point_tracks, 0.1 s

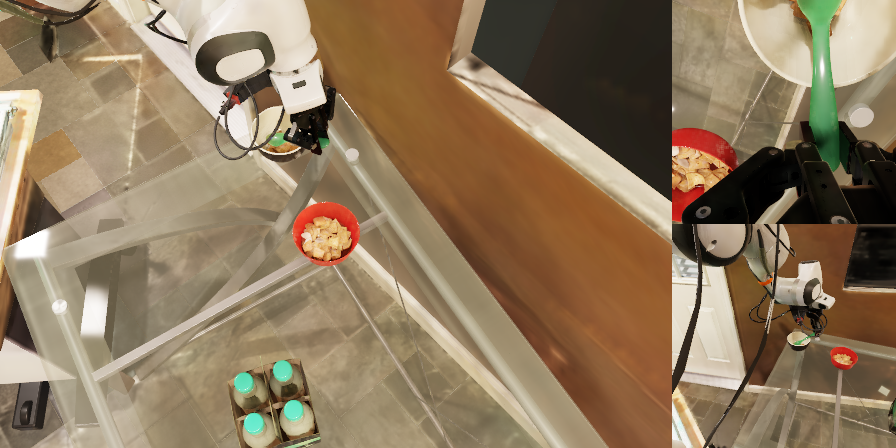R -31 -148 1070, 17 53 83, 51 -77 38, 22. Camera 971, 0 -45 -89
0: (304.9, 96.4, 0.970)
1: (312.8, 151.3, 1.062)
2: (324.7, 135.0, 1.078)

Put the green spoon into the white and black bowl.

0: (304.3, 96.6, 0.970)
1: (314.7, 147.4, 1.066)
2: (320.5, 139.6, 1.073)
